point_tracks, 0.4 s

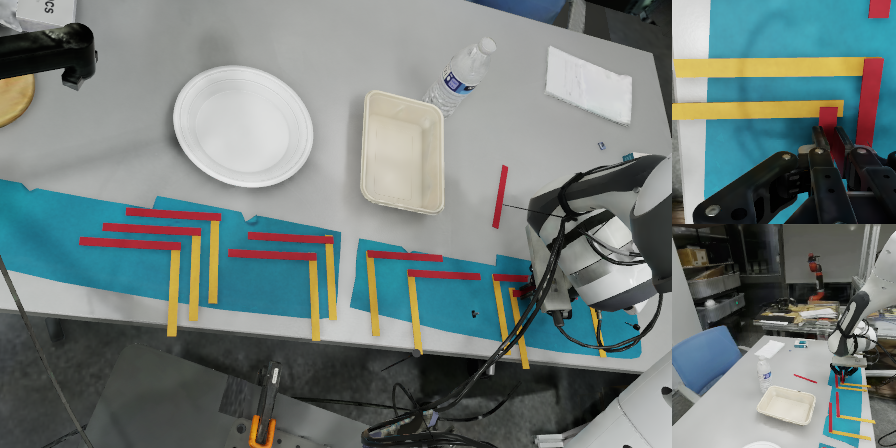R 335 119 1038, -31 37 88, -5 -93 37, 11. Camera 865, 31 -36 -88
0: (573.8, 272.2, 0.933)
1: (529.8, 301.2, 1.032)
2: (526.7, 283.8, 1.044)

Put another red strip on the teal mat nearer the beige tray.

0: (571.6, 269.1, 0.932)
1: (527.0, 295.6, 1.033)
2: (524.9, 284.3, 1.040)
